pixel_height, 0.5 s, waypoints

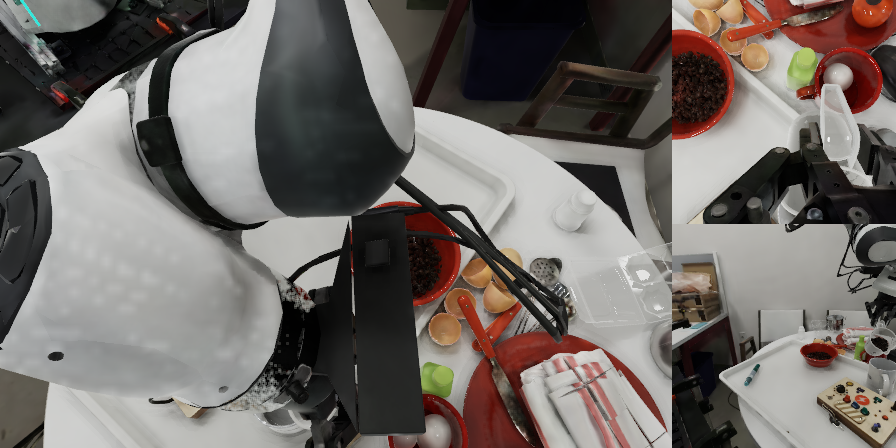R 22 451 67, 44 90 0, 1 -1 -100, 27. Camera 659, -1 89 46, 100 1 0

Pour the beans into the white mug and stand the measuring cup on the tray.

R382378192501499497473
